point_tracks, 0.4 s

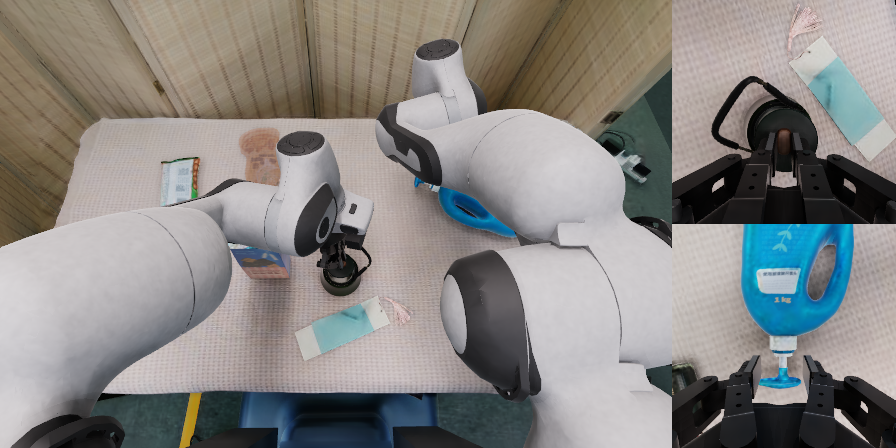R 240 -137 875, 22 46 86, -33 86 -38, 38. L 6 73 772, 17 58 80, -30 80 -52, 12. Camera 857, -2 -40 -91
0: (435.5, 134.2, 0.772)
1: (437.5, 158.3, 0.886)
2: (432.2, 177.4, 0.864)
10: (328.3, 226.1, 0.676)
11: (336.5, 264.7, 0.763)
12: (341.0, 251.9, 0.780)

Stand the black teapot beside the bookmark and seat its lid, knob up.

0: (435.1, 141.5, 0.790)
1: (438.1, 160.1, 0.908)
2: (430.6, 186.6, 0.878)
10: (328.4, 229.8, 0.688)
11: (337.5, 264.9, 0.779)
12: (340.3, 257.0, 0.789)
